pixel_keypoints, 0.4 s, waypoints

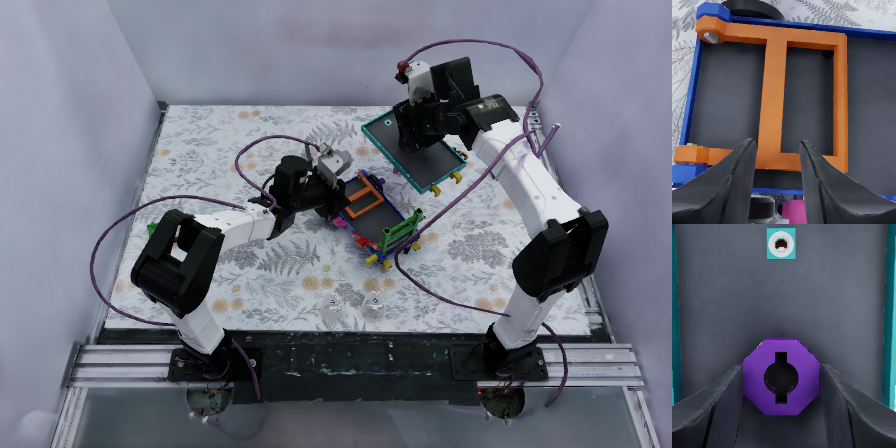R 159 -188 898, -39 -18 90, 83 -50 26, 42. L 18 -64 997, 75 -25 61, 59 65 -47, 24. Camera 937, -1 -50 -86

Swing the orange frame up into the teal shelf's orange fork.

R607372511569380516576374505 L475472502519466503507445503
